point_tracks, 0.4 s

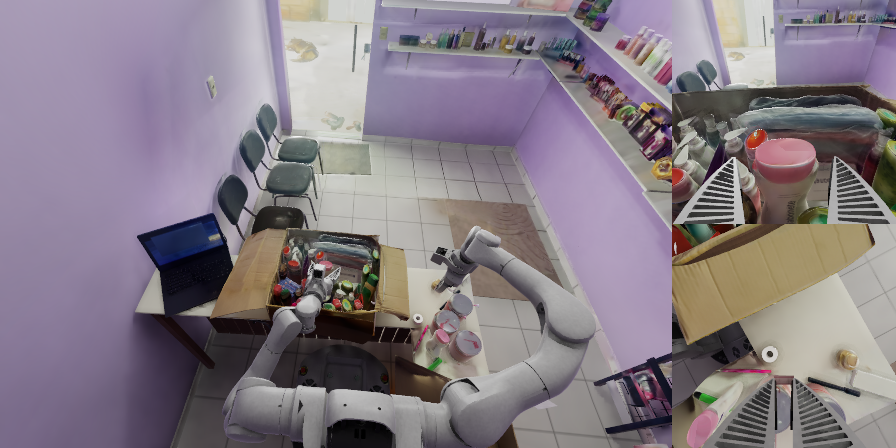R 403 249 1200, -11 59 80, 54 -64 55, 16. L -42 184 1290, 16 -33 93, 98 17 -11, 101. Camera 1324, 2 -64 -77
0: (452.1, 273.7, 1.104)
1: (437.7, 291.5, 1.190)
2: (441.0, 284.5, 1.210)
10: (320.0, 282.2, 1.179)
11: (340.2, 270.5, 1.284)
12: (312.0, 265.2, 1.297)

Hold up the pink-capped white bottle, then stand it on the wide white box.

0: (452.1, 273.7, 1.105)
1: (437.8, 291.3, 1.191)
2: (440.9, 284.7, 1.210)
10: (320.1, 282.2, 1.179)
11: (338.5, 270.2, 1.284)
12: (313.9, 265.5, 1.296)
